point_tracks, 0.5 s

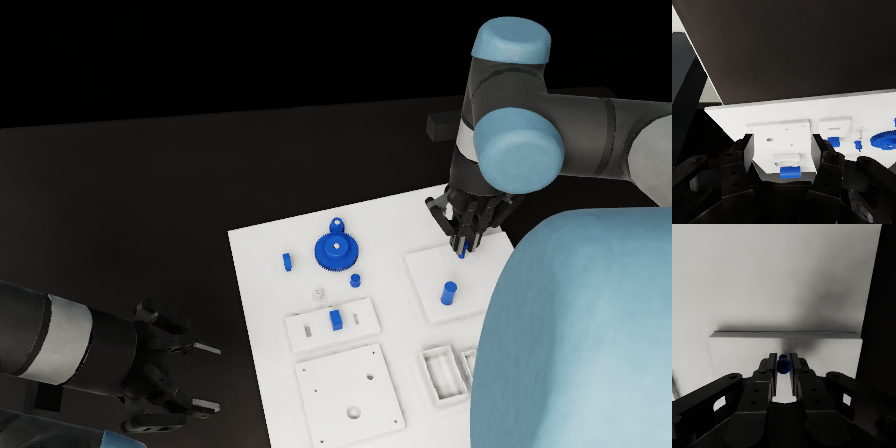R 174 20 839, -3 72 69, 97 -16 20, 12. L -144 170 680, 67 37 65, -9 -82 56, 51. Camera 755, 0 -57 -82
0: (482.2, 169.5, 0.756)
1: (454.5, 241.1, 0.835)
2: (476.2, 237.2, 0.842)
10: (104.9, 353.5, 0.603)
11: (205.5, 348.8, 0.701)
12: (203.7, 411.6, 0.660)

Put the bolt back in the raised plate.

0: (482.2, 176.9, 0.747)
1: (458.4, 242.6, 0.835)
2: (472.4, 239.7, 0.839)
10: (105.0, 353.3, 0.603)
11: (205.6, 348.6, 0.701)
12: (203.8, 411.5, 0.660)
